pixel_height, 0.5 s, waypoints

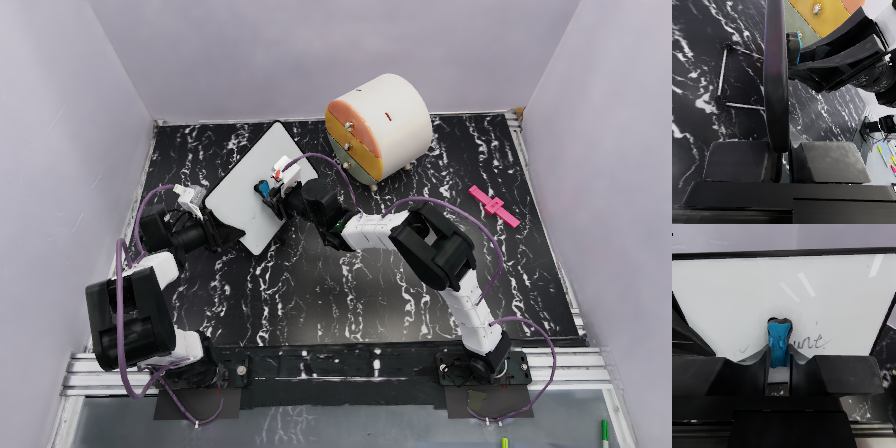R -171 838 578, -81 14 57, 58 -1 82, 20. L -243 857 491, 71 28 65, 67 -56 -49, 5. Camera 955, -1 86 51, 100 1 0

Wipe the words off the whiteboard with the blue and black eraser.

R295176110498502497480 L238230101500501499495
